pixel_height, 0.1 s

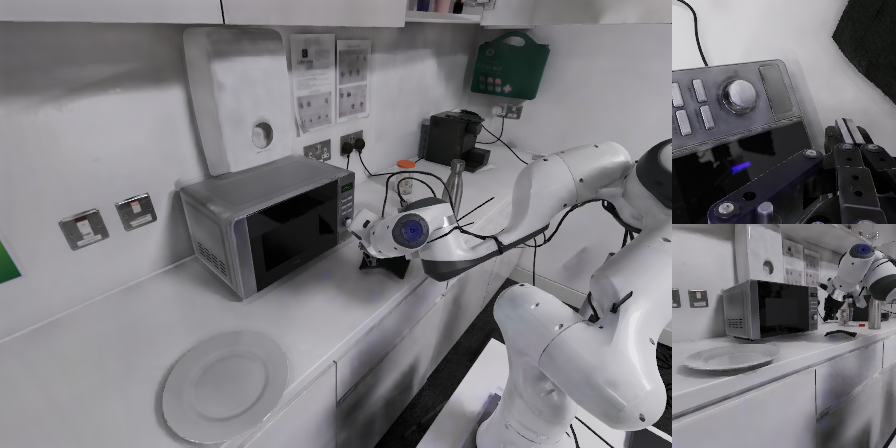R 77 539 793, -20 61 77, 15 79 -59, 0. Camera 626, 0 51 86, 100 0 0

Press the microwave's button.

R363241081503492501501
